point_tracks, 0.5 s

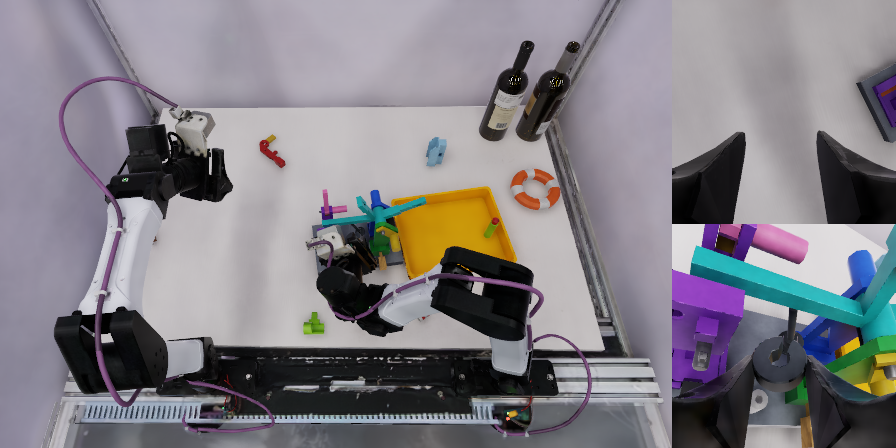R 39 38 979, -2 -78 62, 88 -31 -36, 38. L -244 -86 905, 35 -29 89, 93 23 -29, 49. Camera 970, -3 -49 -87
0: (356.2, 288.7, 0.904)
1: (341.9, 245.1, 0.989)
2: (365.3, 237.4, 0.969)
10: (177.6, 195.6, 0.798)
11: (231.2, 185.5, 0.895)
12: (202.5, 178.8, 0.915)

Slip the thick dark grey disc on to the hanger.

0: (356.2, 285.4, 0.905)
1: (349.5, 239.7, 0.984)
2: (357.6, 237.0, 0.976)
10: (178.5, 195.5, 0.799)
11: (232.3, 185.7, 0.896)
12: (203.7, 178.9, 0.916)
